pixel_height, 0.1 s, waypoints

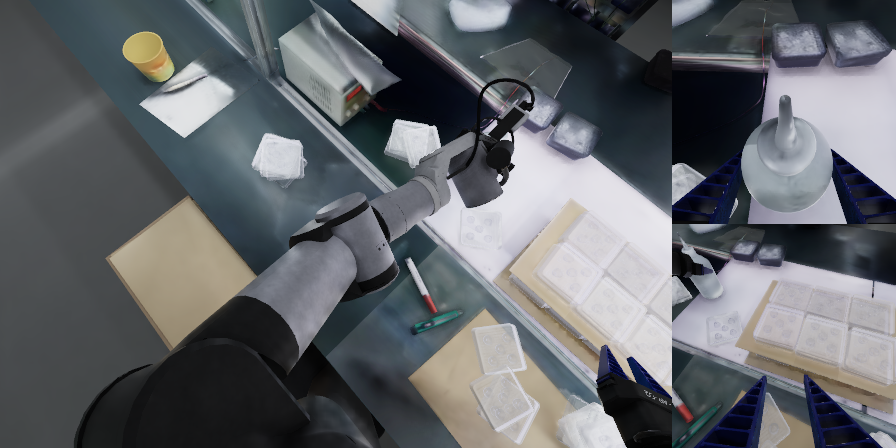R 455 512 -75, 35 61 71, 90 -1 -43, 39. L 382 651 387, 56 61 56, 71 0 -70, 77. Camera 751, 0 96 28, 100 0 0

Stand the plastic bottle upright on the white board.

R620356239500500500501 L489147098501500501527
